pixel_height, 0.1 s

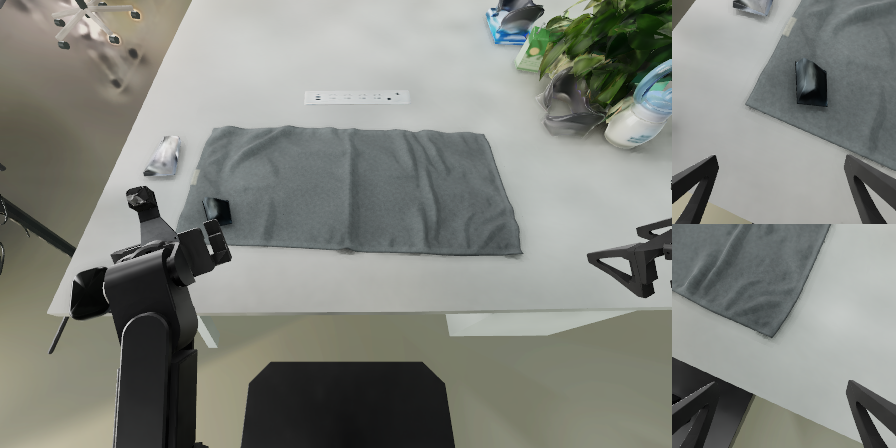R 414 395 187, -24 82 52, 91 0 42, 99. L -254 451 212, -25 76 60, 93 1 37, 99. Base. Camera 557, -1 87 49, 100 1 0

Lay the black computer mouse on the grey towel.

R622246162 L185247106 B510498500
